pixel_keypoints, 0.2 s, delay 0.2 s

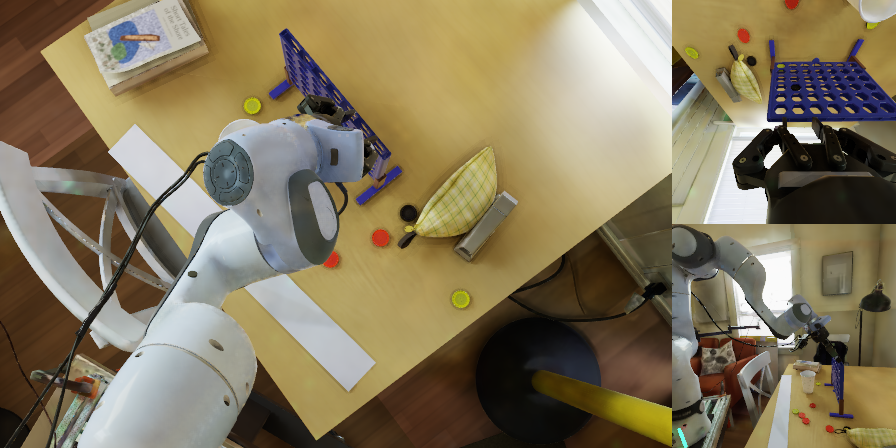R 35 -143 1031, 45 -26 86, -63 -77 9, 48. Camera 1266, 0 -12 -99

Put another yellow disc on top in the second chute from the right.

R479394488522422500489354498
